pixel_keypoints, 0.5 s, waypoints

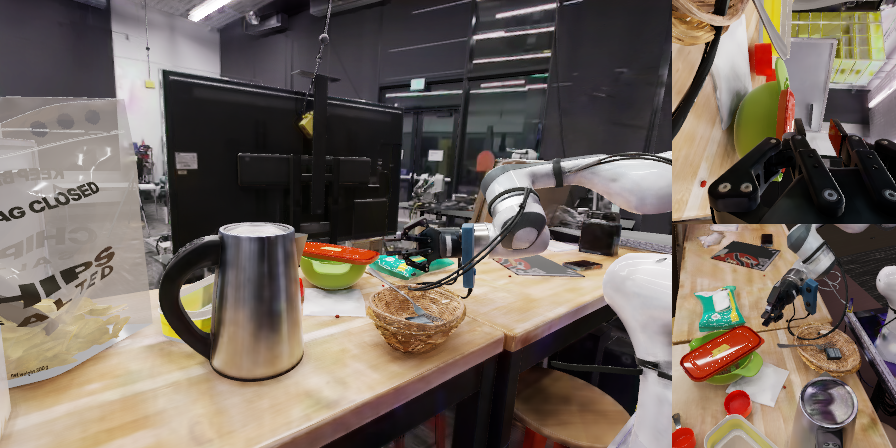R 133 55 819, -99 7 11, -9 -98 -17, 30. Camera 323, 4 -98 -17

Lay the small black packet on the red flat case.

R613501383571558420555510433
